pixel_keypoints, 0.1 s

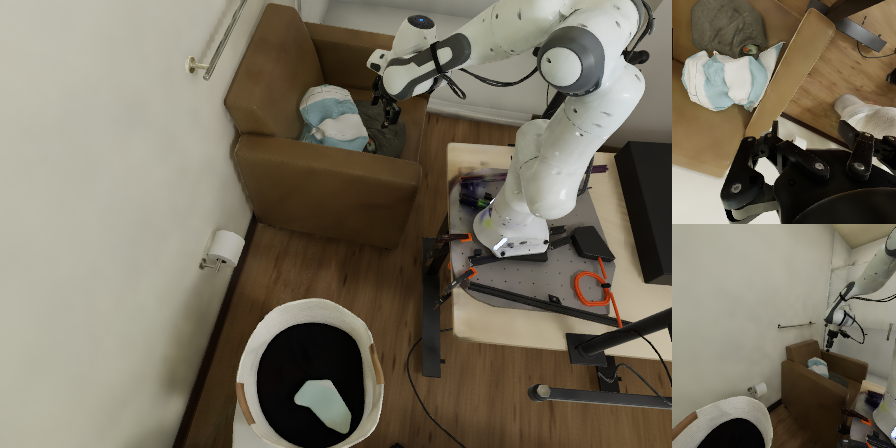R 133 -334 1339, -20 46 87, 30 87 -39, 89. Camera 1191, 0 -46 -89

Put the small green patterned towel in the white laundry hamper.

R548290569533309564547346571
